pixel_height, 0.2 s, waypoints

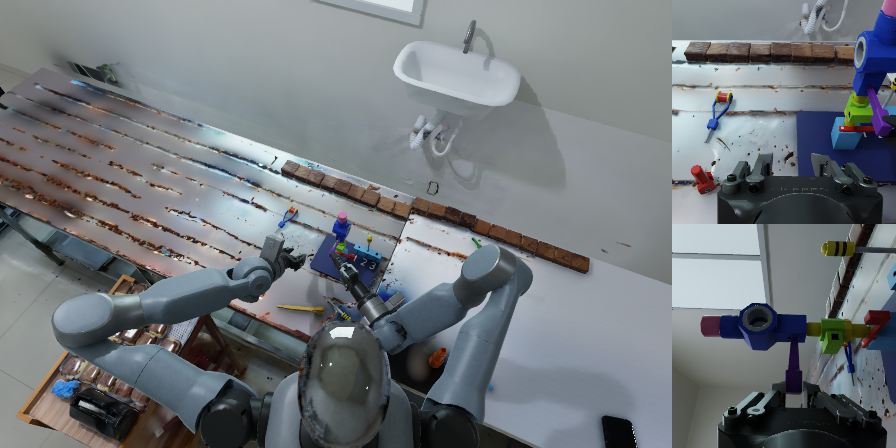R 9 1077 620, -55 0 84, 1 100 1, 19. L -97 1098 639, 30 71 64, 91 0 -42, 43. Camera 1229, 1 83 56, 100 -2 0

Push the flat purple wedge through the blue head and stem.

R333255152500500500486 L299253131501501500501
